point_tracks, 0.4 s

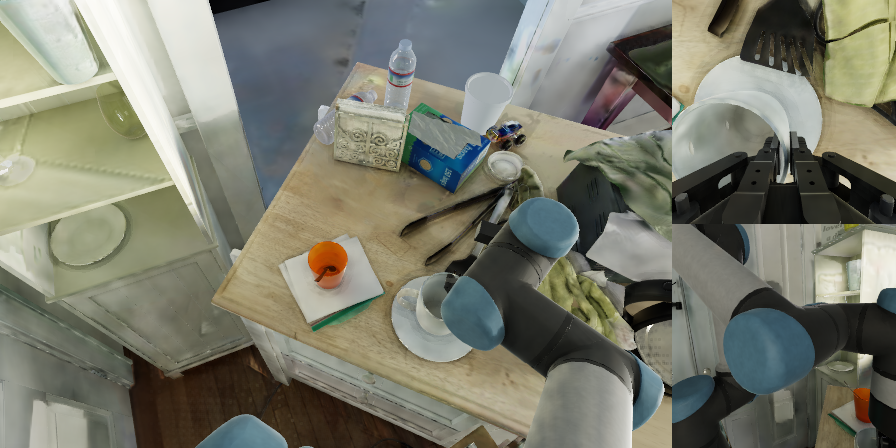R 236 149 760, -5 51 86, 94 32 -14, 7. Camera 822, 0 -52 -85
0: (494.2, 281.3, 0.658)
1: (461.9, 305.7, 0.762)
2: (477.0, 311.1, 0.759)

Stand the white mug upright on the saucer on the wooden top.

0: (495.2, 282.2, 0.657)
1: (454.7, 303.8, 0.763)
2: (484.6, 314.5, 0.756)
